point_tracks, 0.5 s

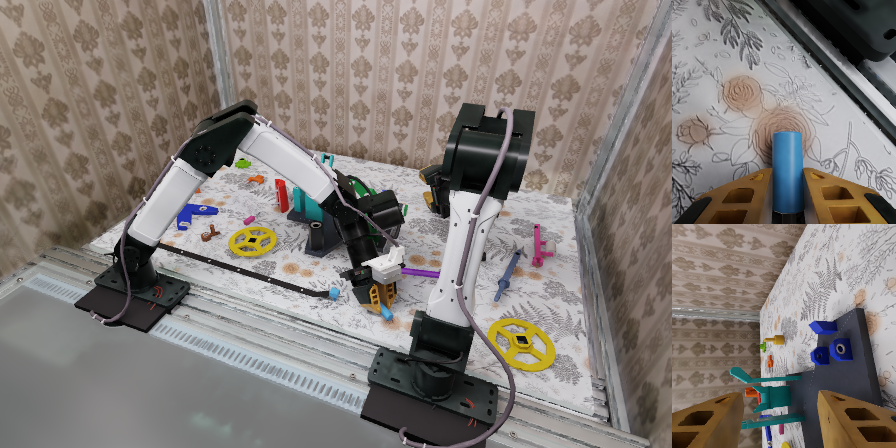R 210 -90 926, -43 -26 86, 29 87 41, 40. L 89 162 778, 32 94 -9, -85 25 -46, 15. Camera 598, 0 -82 -58
0: (461.7, 195.8, 0.822)
1: (423.1, 173.6, 0.914)
2: (428.1, 197.0, 0.938)
10: (361.1, 248.7, 0.788)
11: (373.8, 309.6, 0.769)
12: (388.1, 303.4, 0.786)

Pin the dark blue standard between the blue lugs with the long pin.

0: (461.2, 193.9, 0.826)
1: (423.0, 171.5, 0.916)
2: (428.2, 194.5, 0.942)
10: (368.8, 201.1, 0.728)
11: (391.8, 262.9, 0.714)
12: (400.4, 258.8, 0.722)
